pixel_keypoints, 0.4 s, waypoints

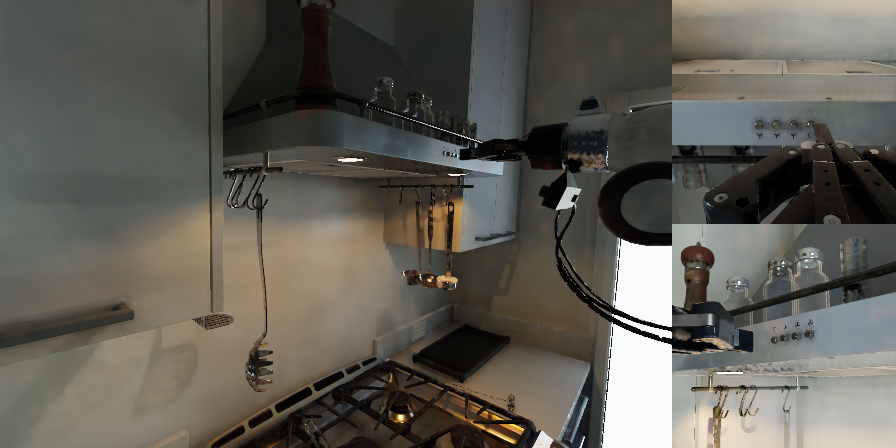R 253 -136 637, -71 -6 70, -70 5 -71, 0. Camera 685, 2 -100 -8

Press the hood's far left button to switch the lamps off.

R677387537614395530611394537
